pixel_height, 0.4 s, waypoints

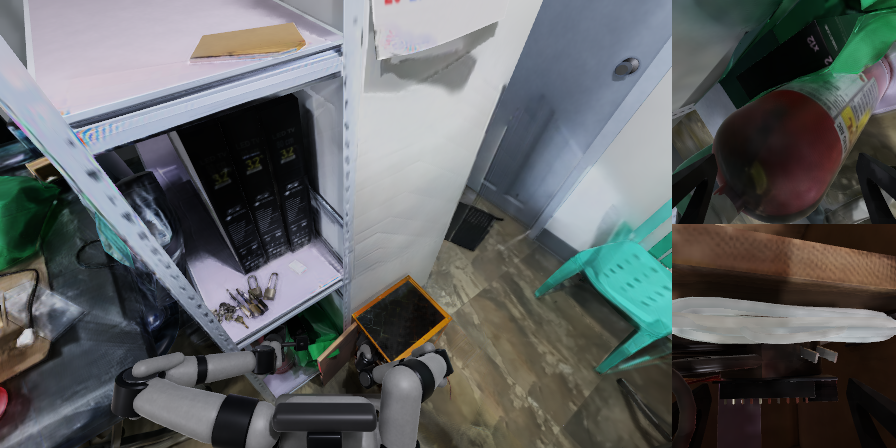R 159 1298 465, 51 62 59, -76 0 65, 86. L -213 1056 392, -2 82 58, -3 57 -82, 89. Camera 1579, -1 76 64, 100 2 0

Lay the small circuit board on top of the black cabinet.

R378338279500500500485
